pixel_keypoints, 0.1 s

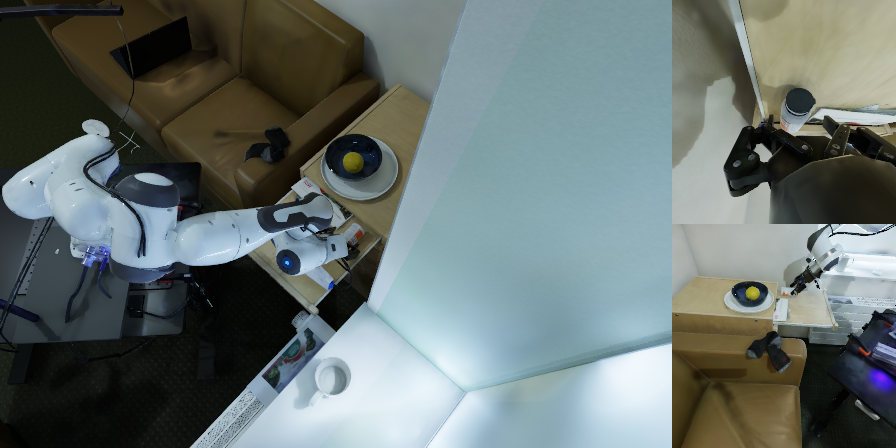R 32 44 1372, 44 -15 88, -77 -58 28, 84. Camera 1434, 0 -46 -89

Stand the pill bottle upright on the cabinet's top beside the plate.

R495533507523536507501510506
